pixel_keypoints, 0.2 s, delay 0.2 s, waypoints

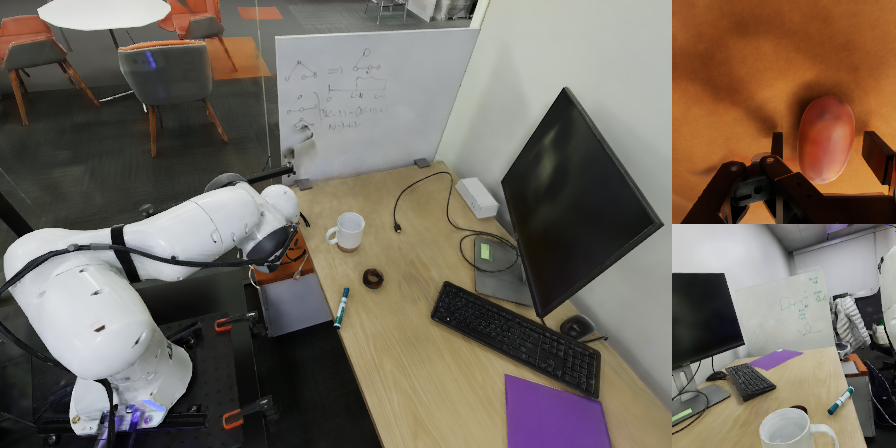R -263 100 1376, 4 35 93, -95 -26 14, 64. Camera 892, 8 -67 -74

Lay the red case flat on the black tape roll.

R430523500441538503432534498
